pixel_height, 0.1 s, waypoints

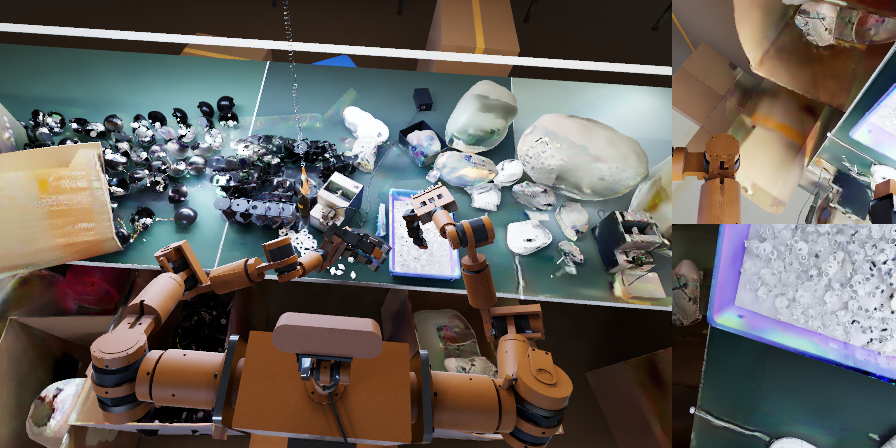R 343 1107 623, 31 74 -60, -77 -17 -61, 114, tips -130 -32 146, -226 -161 107, -204 -194 104, -175 -220 94. L 145 1035 501, 76 -13 -64, 18 98 2, 111, tips -133 43 140, -206 169 111, -180 198 110, -150 222 100. Camera 1269, 2 86 52, 100 -2 0

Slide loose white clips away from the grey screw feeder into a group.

R430237160499501500500t500500500i500500499m500500500r500500500 L376261215515507509499t499501500i500500499m500499499r501499501
